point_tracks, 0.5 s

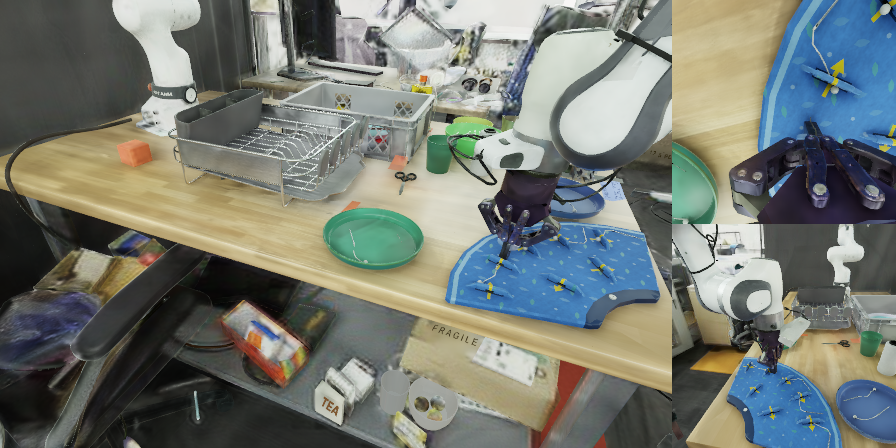R 295 48 658, -2 84 55, 77 36 -52, 1. Camera 414, 2 -84 -54
0: (526.2, 190.8, 0.592)
1: (499.7, 249.5, 0.663)
2: (511.7, 254.3, 0.652)

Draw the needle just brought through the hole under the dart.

0: (529.1, 185.5, 0.609)
1: (503.5, 244.2, 0.678)
2: (515.2, 248.0, 0.669)
